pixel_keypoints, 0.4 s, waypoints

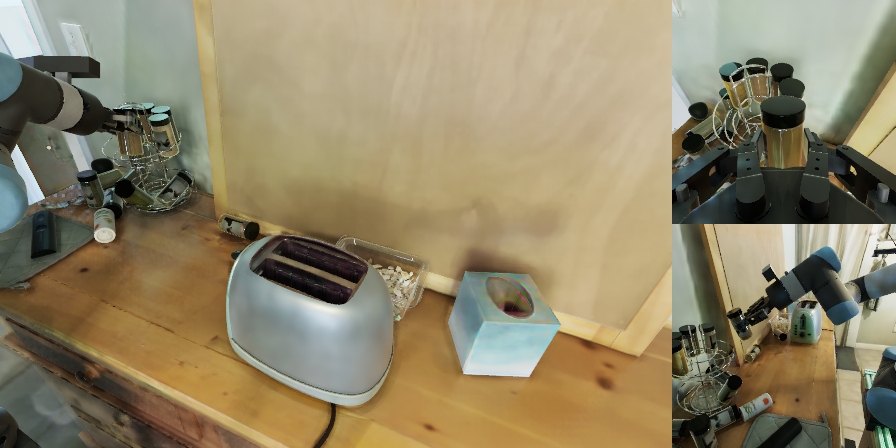R -426 -192 711, 5 -4 100, 100 3 -5, 40. Camera 526, 5 -82 -57

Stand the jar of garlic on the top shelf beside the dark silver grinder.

R259356569292349547302349550
